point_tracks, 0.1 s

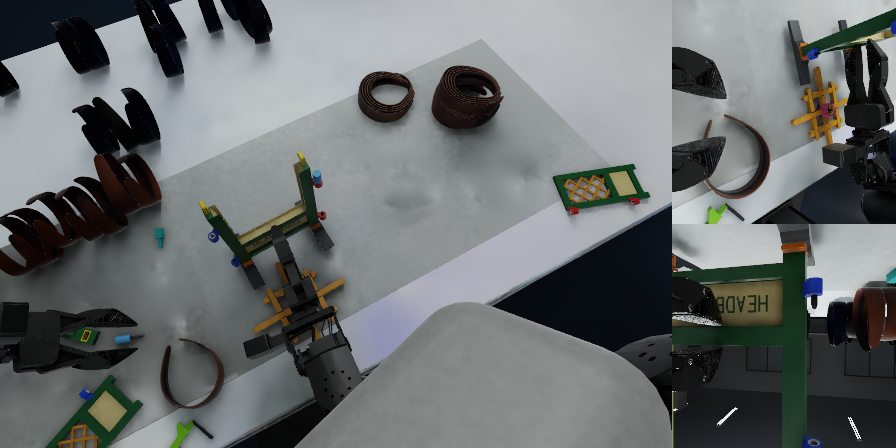R -118 18 805, -39 -85 35, -2 -37 -93, 20. L -367 203 721, 70 15 70, 22 89 -40, 39. Camera 872, 0 -38 -93
0: (298.5, 287.4, 0.763)
1: (278.4, 236.4, 0.823)
2: (275.1, 229.4, 0.786)
10: (51.0, 341.1, 0.637)
11: (131.3, 354.1, 0.709)
12: (130.9, 321.0, 0.733)

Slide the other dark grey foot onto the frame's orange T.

0: (297.8, 288.8, 0.769)
1: (277.9, 236.2, 0.820)
2: (276.3, 232.7, 0.802)
10: (51.2, 341.1, 0.637)
11: (131.4, 354.0, 0.709)
12: (131.1, 321.4, 0.733)
